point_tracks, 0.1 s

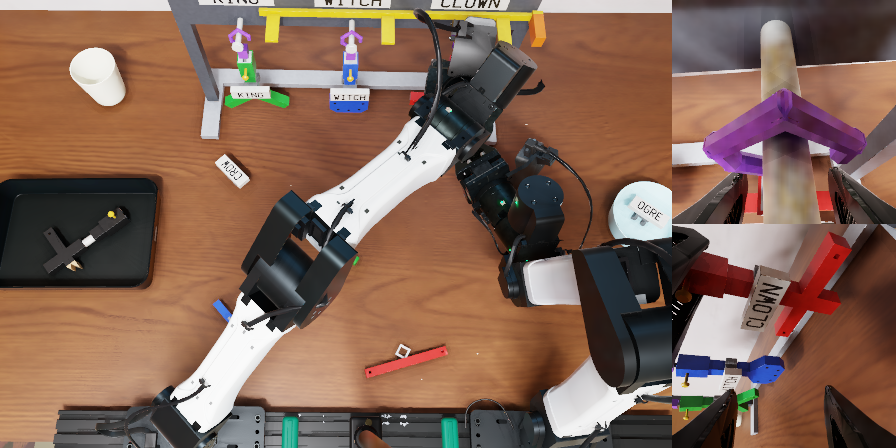R 195 -116 872, -38 -77 52, 37 39 84, 43. L 185 -236 855, 9 -60 79, 99 10 -4, 44. Camera 892, 0 -34 -94
0: (503.1, 207.4, 0.810)
1: (458.2, 138.7, 0.846)
2: (465.6, 159.2, 0.899)
10: (465.1, 102.9, 0.760)
11: (478.9, 70.5, 0.854)
12: (436.9, 67.0, 0.856)

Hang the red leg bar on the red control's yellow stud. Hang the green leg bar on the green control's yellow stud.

0: (504.8, 221.1, 0.799)
1: (449.7, 159.6, 0.845)
2: (466.6, 175.3, 0.894)
10: (465.0, 101.5, 0.758)
11: (478.6, 68.1, 0.851)
12: (436.2, 65.0, 0.854)
